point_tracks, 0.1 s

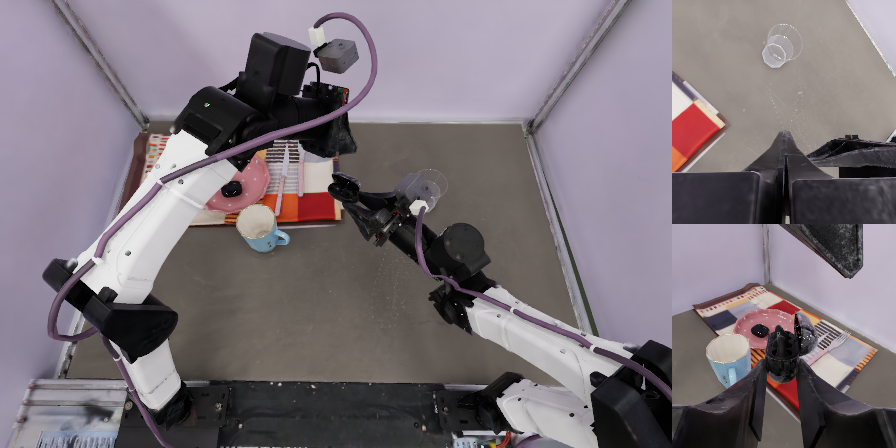R 32 -42 619, -75 -64 16, 66 -68 32, 25. L 26 -133 588, 69 -16 71, 70 39 -60, 0. Camera 801, 0 -45 -89
0: (407.5, 244.9, 0.599)
1: (345.9, 208.8, 0.611)
2: (362.3, 191.9, 0.626)
10: (296.2, 144.1, 0.503)
11: (355.9, 145.6, 0.582)
12: (347.1, 142.6, 0.594)

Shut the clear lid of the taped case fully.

0: (407.5, 244.9, 0.599)
1: (348.7, 205.9, 0.614)
2: (359.7, 194.7, 0.624)
10: (300.2, 155.1, 0.520)
11: (354.4, 165.8, 0.605)
12: (345.9, 162.5, 0.617)
